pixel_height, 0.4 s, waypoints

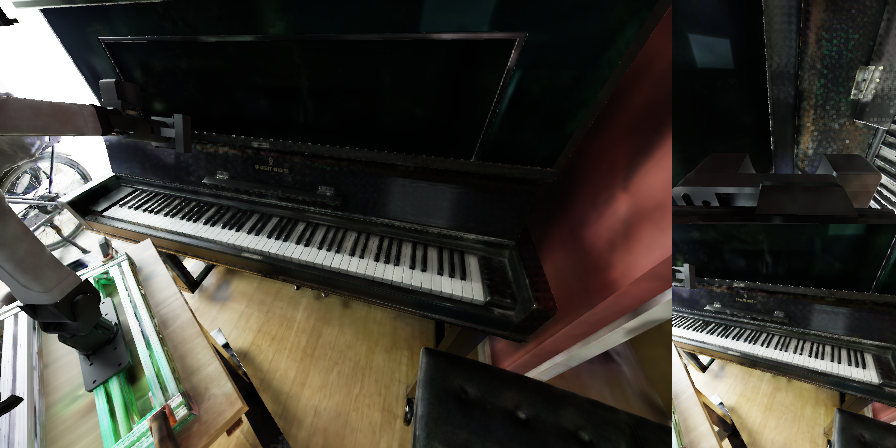R -495 300 726, 24 51 83, -15 86 -48, 28. Camera 537, -3 69 72, 100 4 0

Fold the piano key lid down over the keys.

R156150232510501496479
